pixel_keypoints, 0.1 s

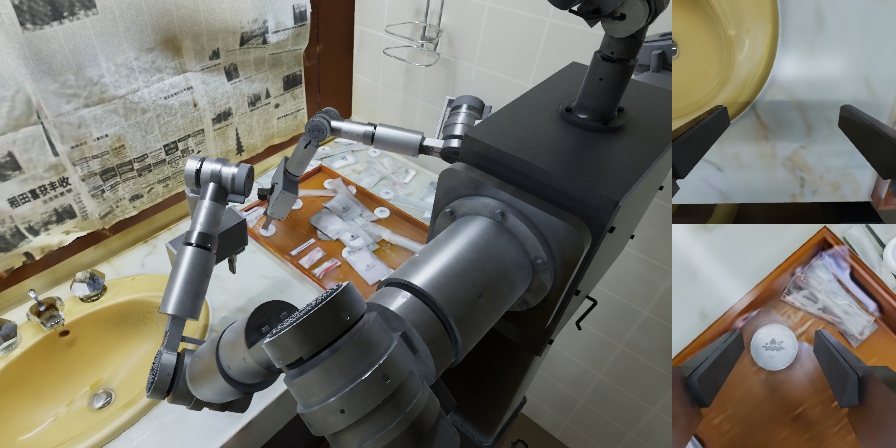R -185 -15 1237, -47 67 57, -4 -67 75, 48. L -255 117 990, -8 68 73, 70 -48 52, 77. Camera 864, 0 -74 -67

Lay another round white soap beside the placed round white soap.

R454429498432487506441461509 L374528500398565499362600502
